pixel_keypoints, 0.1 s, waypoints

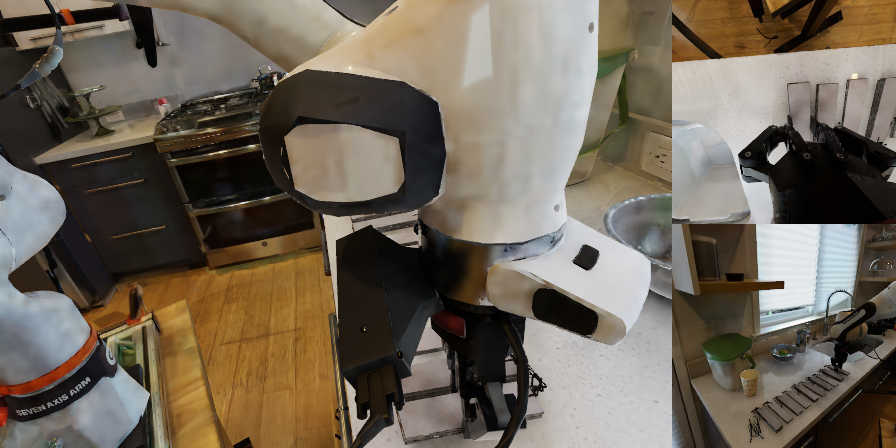R 125 173 343, 13 85 51, 0 -51 86, 36. Camera 369, -17 -85 -49

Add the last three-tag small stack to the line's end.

R640659515640808553634778464
